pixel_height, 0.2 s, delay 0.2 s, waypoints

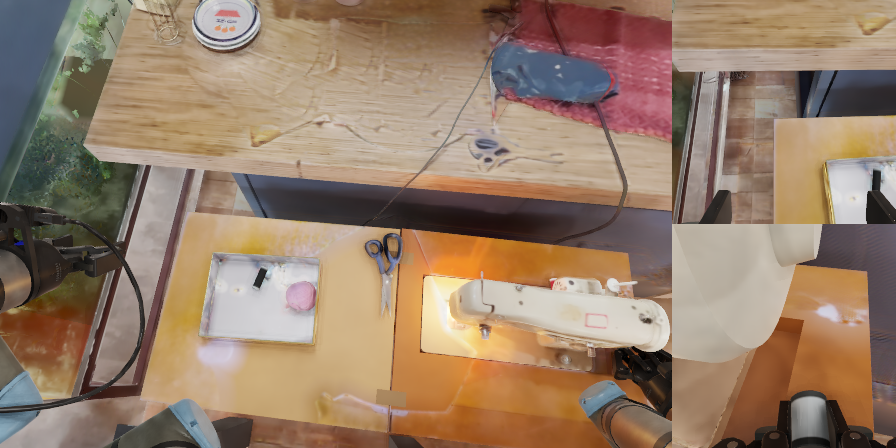R 583 968 80, -7 64 76, 100 -1 10, 25. L -414 635 208, 8 84 53, 99 0 -14, 87. Camera 985, -4 94 35, 100 4 0

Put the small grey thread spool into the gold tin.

R628344026500500500475 L098244350500500500501
